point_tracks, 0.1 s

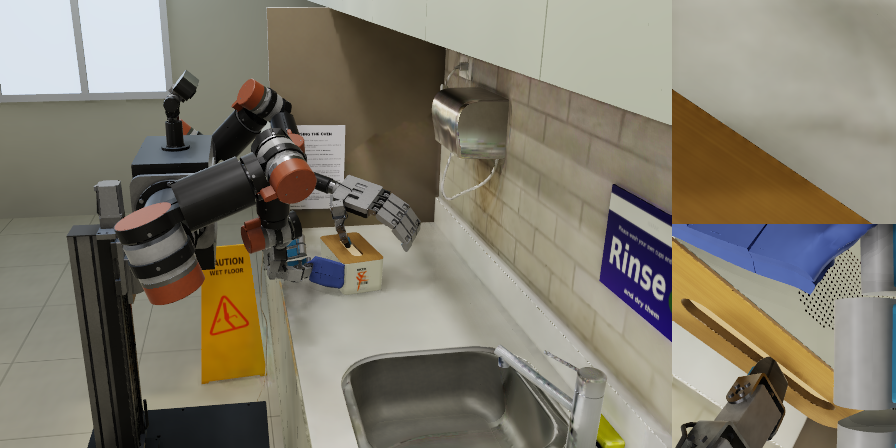R -68 117 1902, 92 8 38, 34 29 -89, 0, tips -98 -79 124, -88 -94 123, -50 -87 90, -26 -104 88. L 89 42 1977, 13 73 67, 99 -10 -8, 143, tips -104 37 147, -158 206 126, -126 219 128, -95 235 127. Camera 840, 0 -94 -34
0: (270.1, 263.5, 1.857)
1: (310.5, 264.9, 1.911)
2: (312.7, 267.4, 1.893)
3: (-0.098, -0.079, 0.124)
4: (-0.088, -0.094, 0.123)
5: (-0.050, -0.087, 0.090)
6: (-0.026, -0.104, 0.088)
10: (362.5, 207.4, 1.897)
11: (395.0, 235.9, 1.970)
12: (338.6, 241.2, 1.984)
13: (-0.104, 0.037, 0.147)
14: (-0.158, 0.206, 0.126)
15: (-0.126, 0.219, 0.128)
16: (-0.095, 0.235, 0.127)

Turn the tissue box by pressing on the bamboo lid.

0: (270.1, 263.4, 1.857)
1: (310.5, 264.9, 1.911)
2: (312.7, 267.4, 1.893)
3: (-0.097, -0.079, 0.124)
4: (-0.087, -0.093, 0.122)
6: (-0.026, -0.103, 0.088)
10: (362.4, 207.5, 1.897)
11: (395.1, 236.0, 1.970)
12: (338.3, 241.3, 1.984)
15: (-0.126, 0.220, 0.127)
